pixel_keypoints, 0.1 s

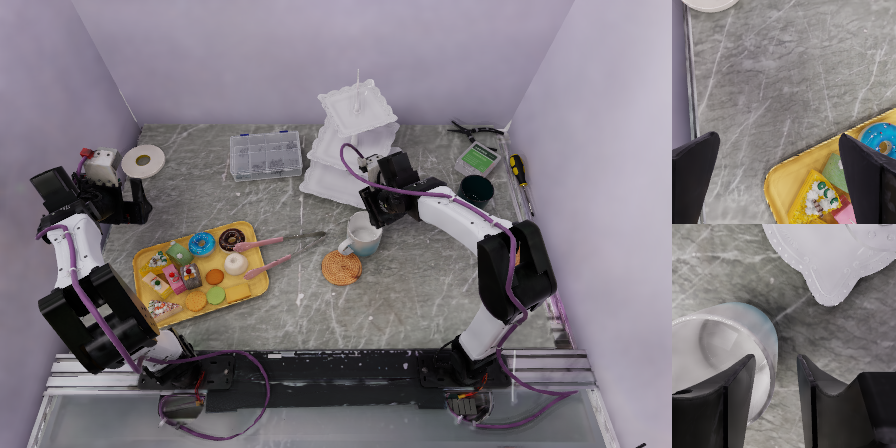R 105 -18 1019, -33 3 95, 84 -45 30, 34. L -475 -46 930, 7 -39 92, 100 9 -4, 90. Camera 944, 2 -52 -86

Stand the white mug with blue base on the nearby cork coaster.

R564486500535495501548483499 L263500500318473500271467500
